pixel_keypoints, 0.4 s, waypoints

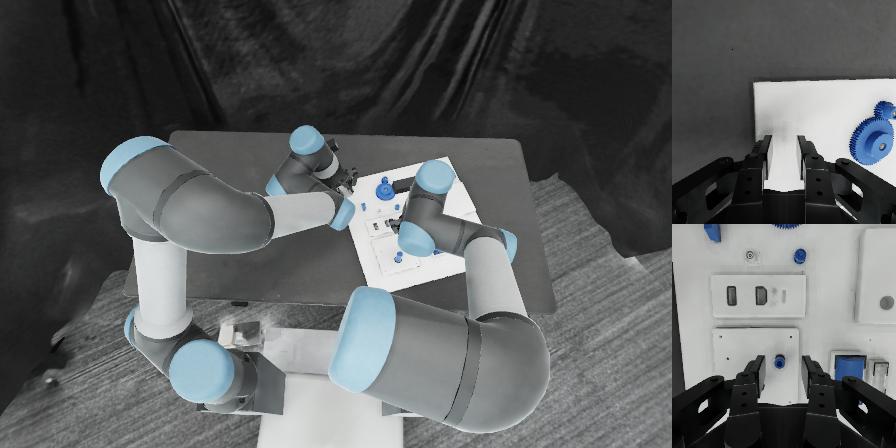R 199 16 1061, -2 40 92, 96 -23 12, 33. L 28 -99 1184, 36 37 86, 90 -39 -21, 22. Camera 1046, -2 -46 -89

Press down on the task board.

R572509482554542481575534481 L495424500516447499502457501
